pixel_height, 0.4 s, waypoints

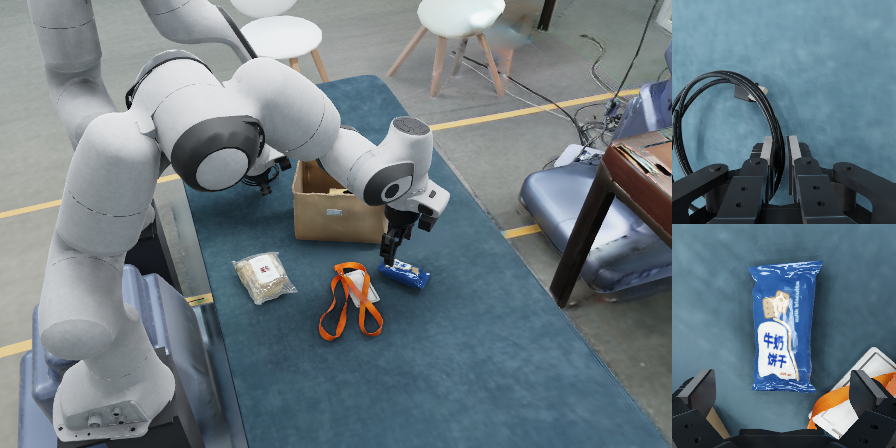R 133 936 865, 0 100 0, -48 0 -88, 85. L -193 981 1143, 3 88 47, 36 43 -83, 8. Camera 1020, 0 70 71, 100 0 0

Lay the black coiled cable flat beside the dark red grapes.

R398249084500500500500 L263186027500500500492
